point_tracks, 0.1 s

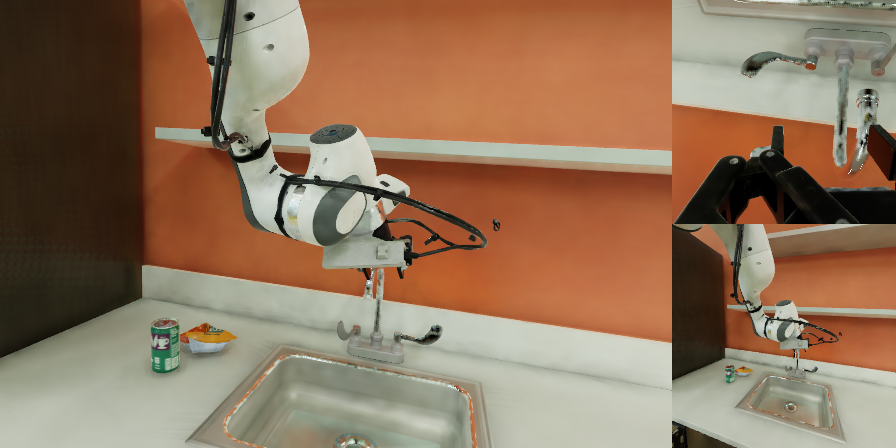R 99 101 786, 31 68 66, -94 10 33, 60. Camera 459, 6 -99 -16
0: (370.1, 234.7, 0.706)
1: (404.4, 272.8, 0.773)
2: (365.7, 274.9, 0.800)

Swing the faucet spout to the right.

0: (351.7, 234.2, 0.731)
1: (387.0, 271.2, 0.797)
2: (351.2, 269.5, 0.831)
